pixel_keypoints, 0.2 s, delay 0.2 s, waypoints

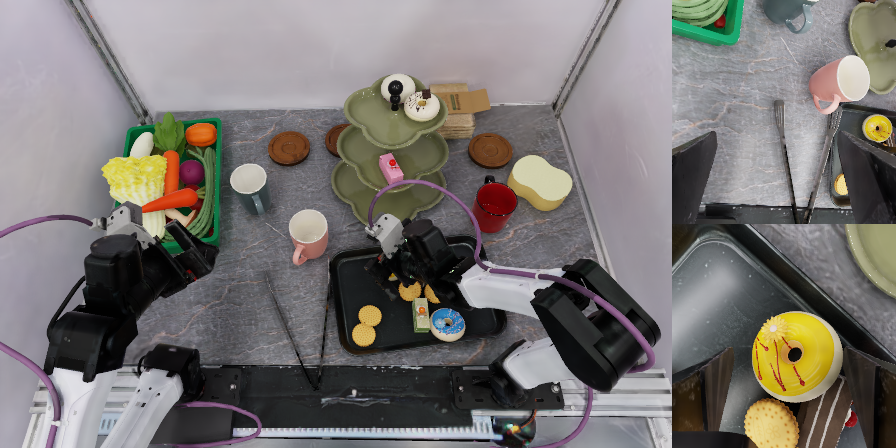R 120 85 986, -48 -13 87, 64 -73 24, 85. L -255 62 799, 11 -44 89, 85 -42 -32, 92. Camera 940, -5 -50 -86

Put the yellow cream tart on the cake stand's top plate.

R590579515539586513569532512 L324613500380533500332571500
